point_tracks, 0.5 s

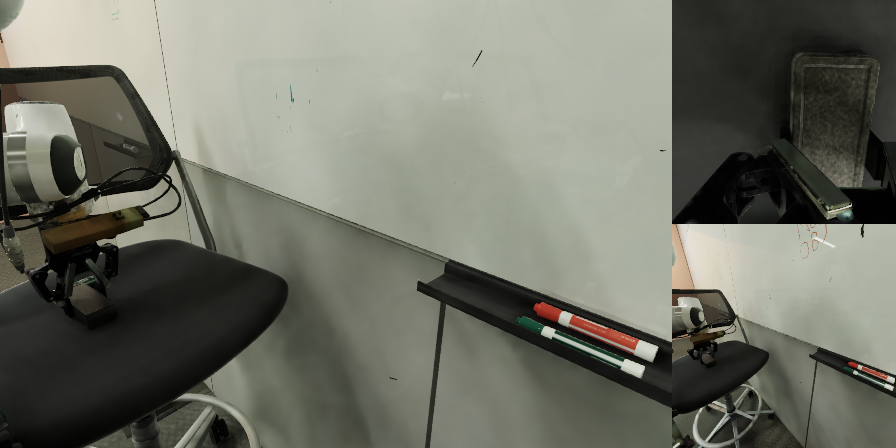R -447 143 742, 0 93 37, -59 30 -75, 50. Camera 305, 0 -93 -38
0: (70.2, 242.7, 0.697)
1: (105.8, 295.3, 0.769)
2: (65.2, 312.8, 0.716)

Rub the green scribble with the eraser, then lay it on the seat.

0: (70.2, 243.4, 0.697)
1: (110.7, 293.9, 0.775)
2: (59.5, 315.8, 0.709)
